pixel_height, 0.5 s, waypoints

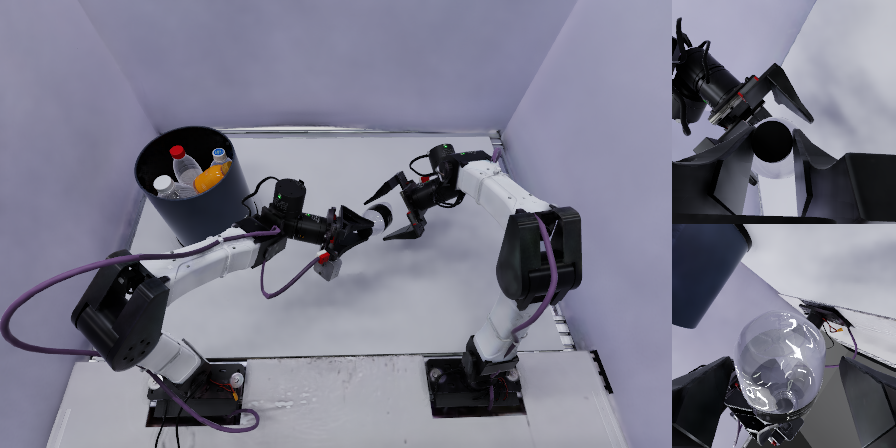R 106 681 431, -77 63 -3, 47 55 -69, 87. L 67 637 369, 97 20 -13, -24 86 -46, 29. Camera 856, 1 85 52, 100 -1 0

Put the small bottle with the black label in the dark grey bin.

R432213237545504483500 L360222232499490499471
